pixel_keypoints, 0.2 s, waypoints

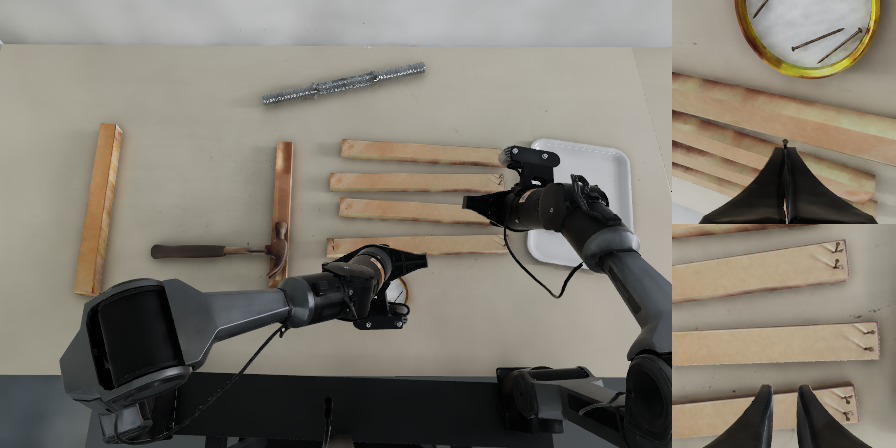R 274 -21 797, -8 0 100, 99 15 8, 14. L 78 56 800, 27 -13 95, -95 11 29, 0. Camera 851, 0 -34 -94

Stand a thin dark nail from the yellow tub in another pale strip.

R681487493632487491653497495 L515548504534528499541525500
